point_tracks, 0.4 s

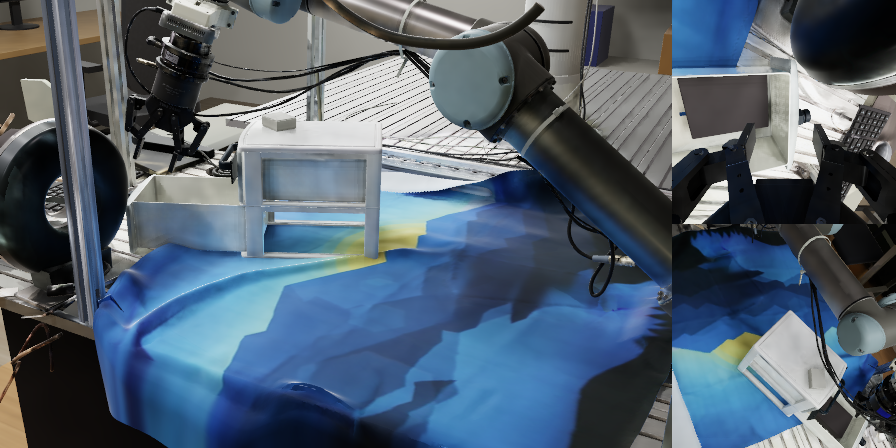R -314 -111 1366, -36 86 37, -93 -35 -10, 59. Camera 564, 1 -93 -37
0: (174.8, 96.2, 1.322)
1: (176.5, 167.8, 1.370)
2: (133.2, 151.5, 1.362)

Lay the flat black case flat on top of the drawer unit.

0: (176.8, 100.1, 1.328)
1: (188.0, 173.8, 1.379)
2: (130.2, 151.8, 1.375)
